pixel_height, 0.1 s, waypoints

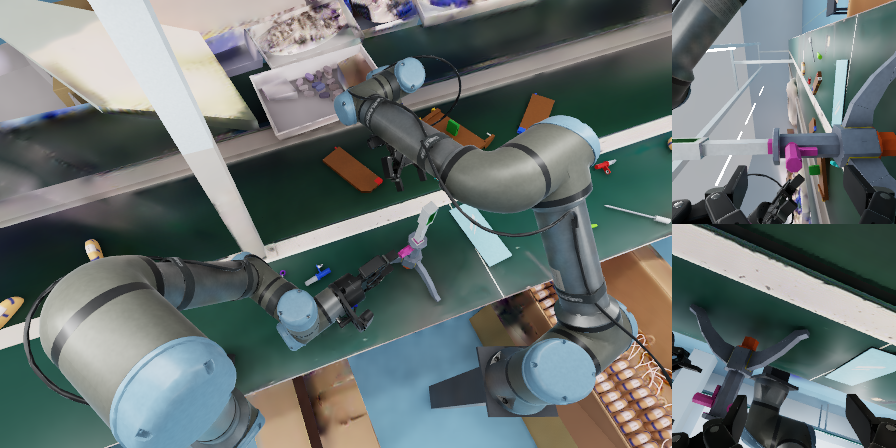R 198 878 576, 31 60 -74, 78 28 56, 88. L 128 860 349, 82 0 57, -1 100 1, 88. Camera 1008, -2 89 46, 100 2 0

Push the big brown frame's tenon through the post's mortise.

R418163111528502525499 L394260149501500500499
